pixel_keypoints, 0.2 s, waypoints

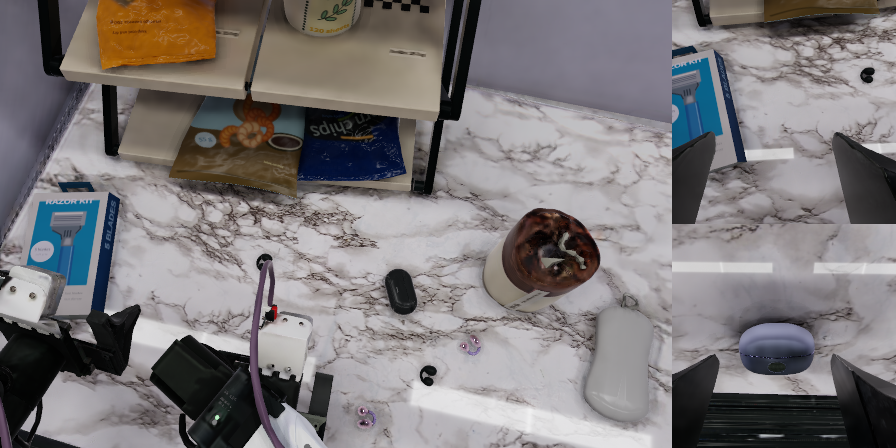R -83 254 691, 6 17 98, 98 17 -9, 91. L -286 90 647, 25 -70 67, 96 25 -10, 92. Camera 777, 0 -39 -92

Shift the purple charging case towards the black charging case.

R417831539396787531476809534 L198749500306632500215594501
